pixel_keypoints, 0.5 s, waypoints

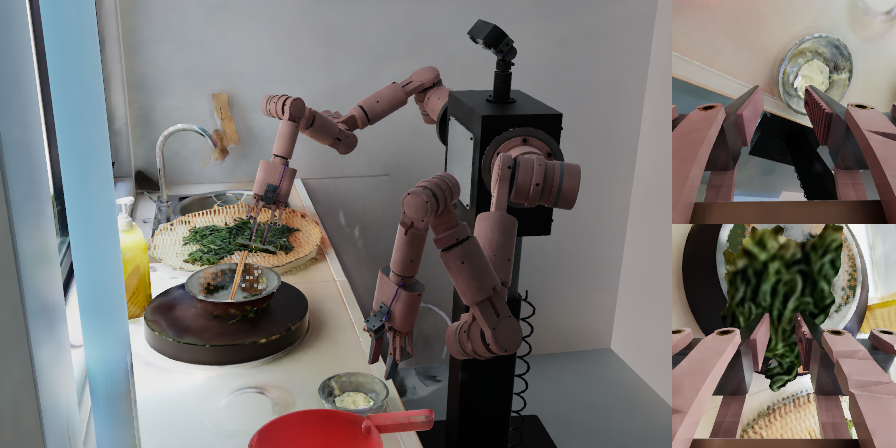R -186 41 1832, -27 96 -4, -96 -27 -5, 22. L 83 251 1383, -14 85 50, -59 -48 65, 37. Camera 844, 0 -94 -34

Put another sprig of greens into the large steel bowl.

R436501475425579469410570471 L558630500535693501557725499
